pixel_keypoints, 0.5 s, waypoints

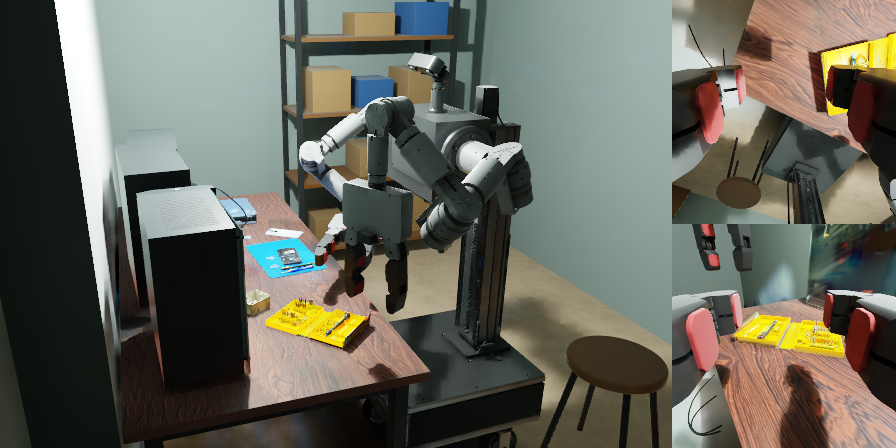R 11 110 1813, -27 41 -87, -96 -9 25, 106. L 95 181 1502, 0 93 36, -70 -25 67, 106. Camera 852, 0 -94 -34

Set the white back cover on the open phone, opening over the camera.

R513527500522557499482551501 L547541491527596490563621492
